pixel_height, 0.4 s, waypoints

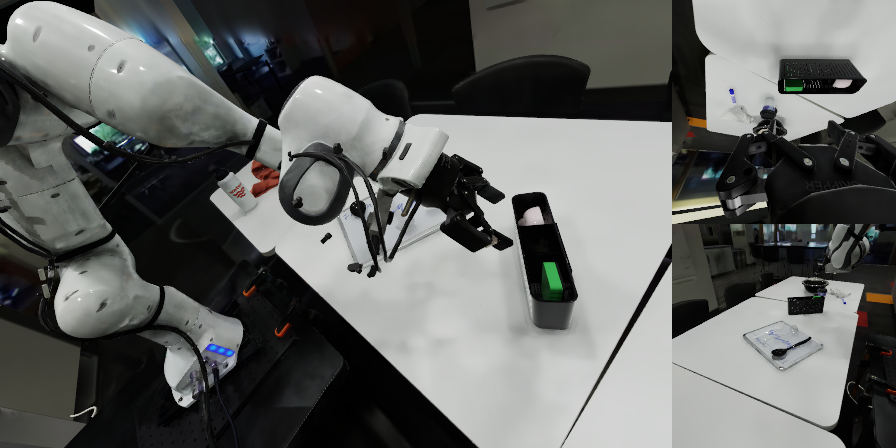R 110 353 291, 60 78 -18, 29 0 96, 88. Camera 620, -29 63 72, 91 42 0

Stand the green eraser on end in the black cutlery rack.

R508219270499499499499
